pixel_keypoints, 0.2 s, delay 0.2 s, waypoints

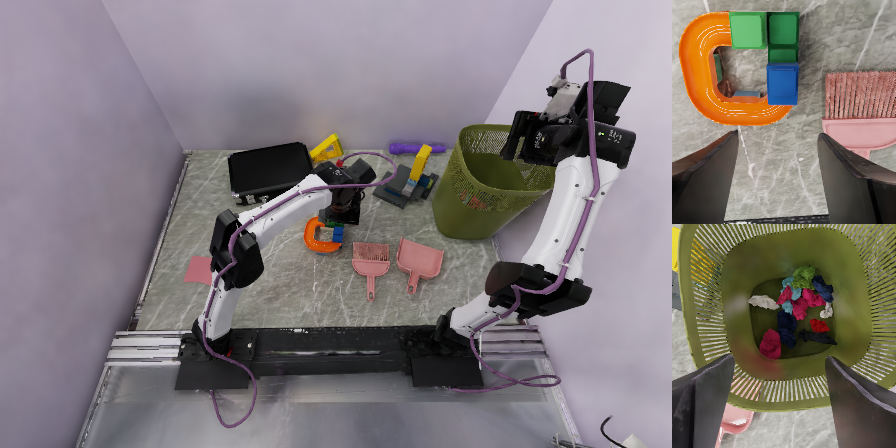R 432 -167 676, 11 -33 94, 99 15 -7, 69. L 6 -8 840, 0 14 99, 99 12 -2, 60. Camera 858, 2 -52 -86

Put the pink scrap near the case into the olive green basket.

R711402501660389500701396501 L501482481518494483487490485
